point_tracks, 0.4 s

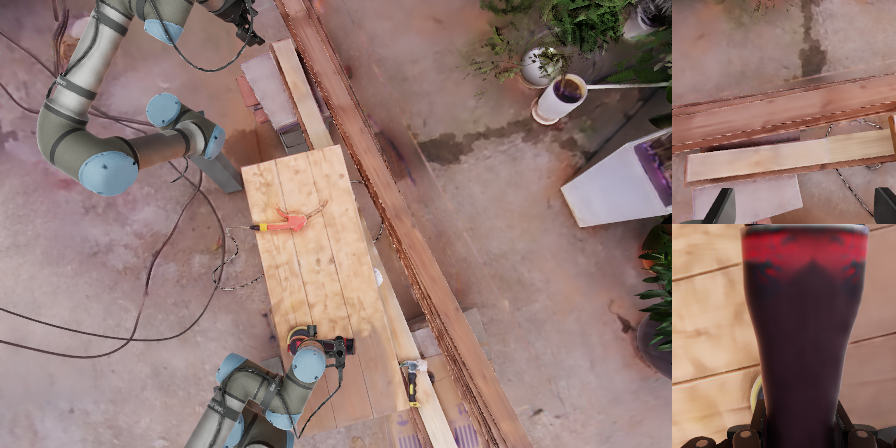R -69 373 1223, -1 17 98, 2 98 -17, 42. L -220 -557 1144, 45 3 89, 25 96 -16, 87. Camera 2148, 0 -17 -99
0: (311.3, 351.6, 1.105)
1: (313.4, 335.6, 1.229)
2: (313.5, 356.7, 1.218)
10: (230.3, 7.8, 1.038)
11: (263.3, 45.9, 1.136)
12: (255.1, 13.0, 1.153)

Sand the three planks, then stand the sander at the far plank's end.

0: (307.8, 356.2, 1.120)
1: (310.3, 346.6, 1.240)
2: (310.3, 354.0, 1.236)
